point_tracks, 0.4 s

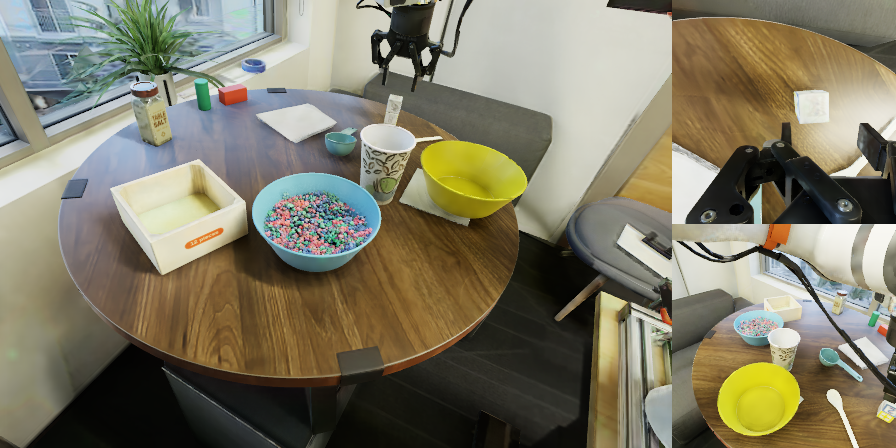R 135 -301 787, -4 62 78, 94 29 -18, 60. Camera 391, 9 -74 -67
0: (410.2, 24.9, 0.693)
1: (381.3, 79.4, 0.795)
2: (417.6, 87.6, 0.780)

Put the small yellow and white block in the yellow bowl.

0: (408.6, 29.1, 0.703)
1: (380.0, 81.9, 0.805)
2: (416.1, 88.7, 0.795)
